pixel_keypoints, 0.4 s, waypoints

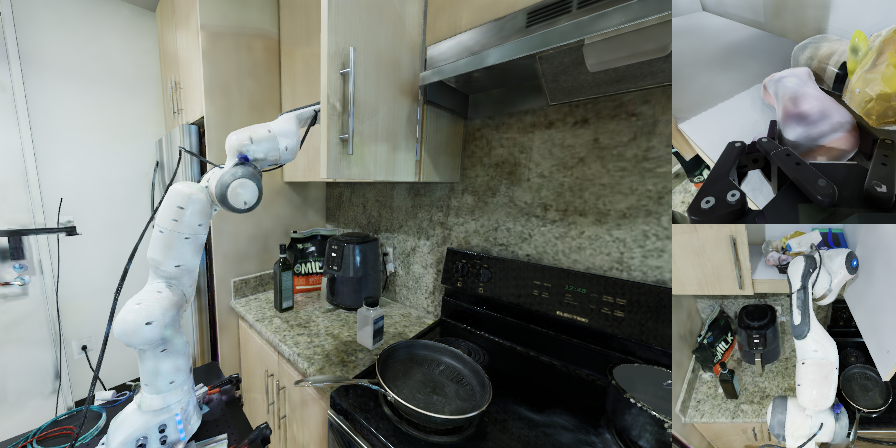R 151 -258 1092, 16 30 94, 98 3 -18, 79. Camera 576, 1 -99 -15

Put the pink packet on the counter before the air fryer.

R521364430519393435534393437
